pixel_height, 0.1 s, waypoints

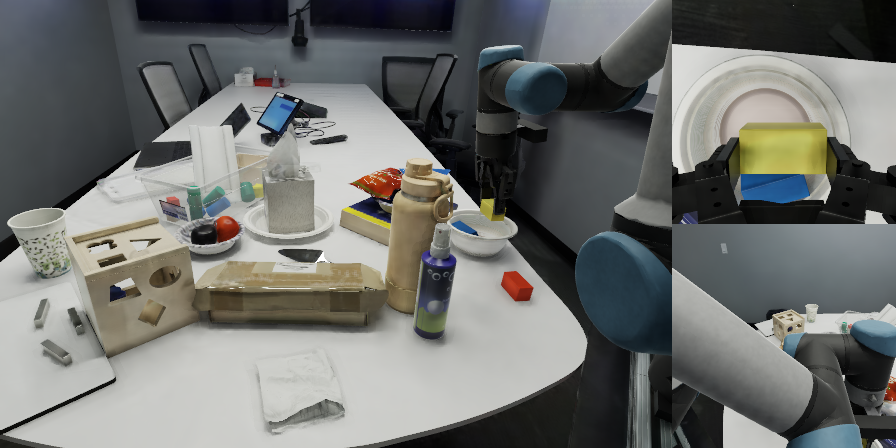R 340 317 793, 14 99 2, 11 0 -99, 52. Camera 437, 1 43 90, 100 -2 0

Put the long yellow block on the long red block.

R503217113500500500460
